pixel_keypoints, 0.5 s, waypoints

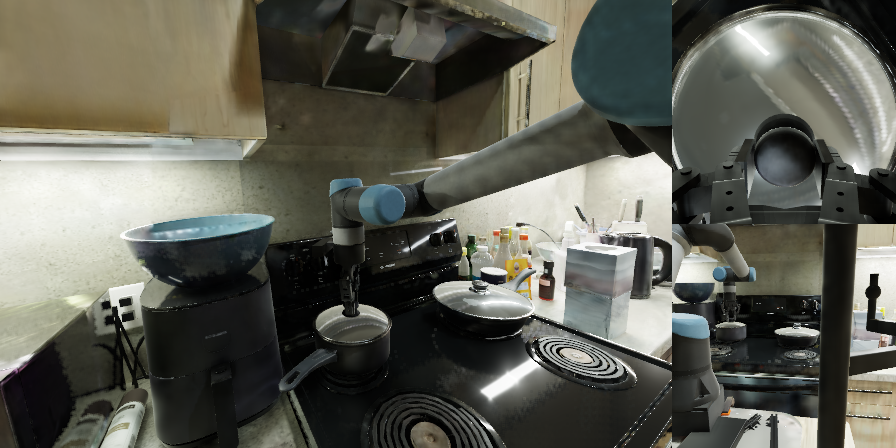R 39 197 621, 6 99 13, 25 -14 96, 37. Camera 417, -6 -99 -14

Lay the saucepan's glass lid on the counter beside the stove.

R512526492514599521516595466
